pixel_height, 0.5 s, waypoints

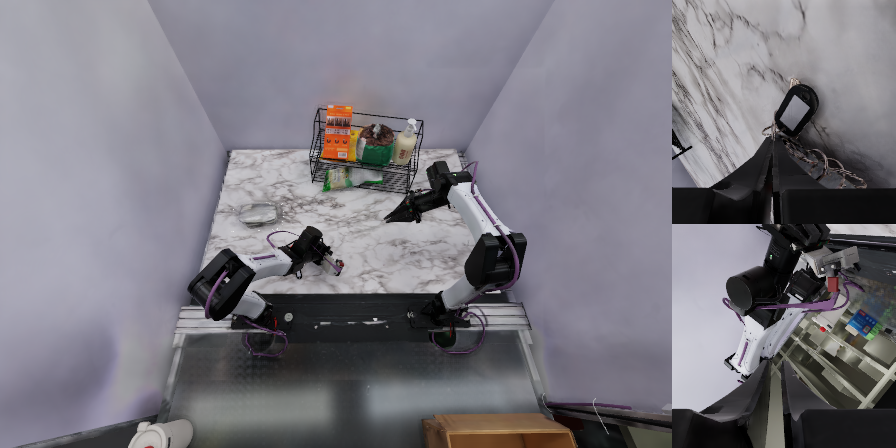R 173 717 423, -84 55 -5, 43 60 -67, 8. L -53 927 429, 49 74 46, -39 66 -64, 1. Camera 956, 1 87 49, 100 -1 0

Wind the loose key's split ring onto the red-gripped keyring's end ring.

R389218239499500500499 L321244031500500499499
